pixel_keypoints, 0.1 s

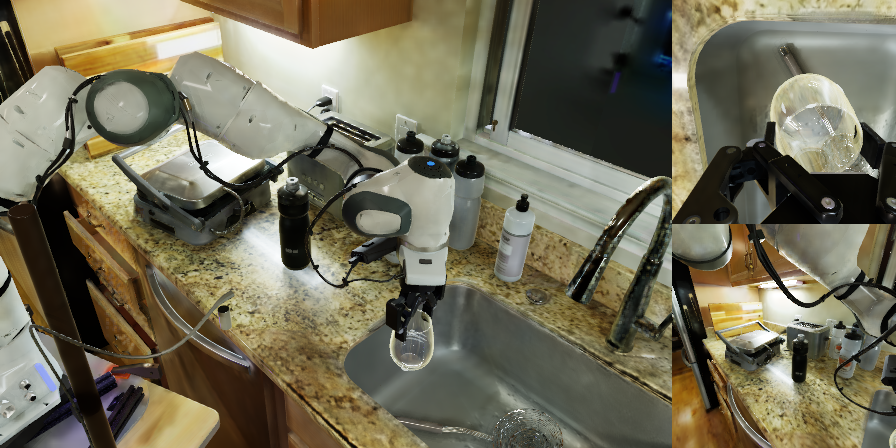R 147 196 1063, 0 84 55, 73 -37 57, 69. Camera 830, 0 -82 -57

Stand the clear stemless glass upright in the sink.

R593613499579694513597675490
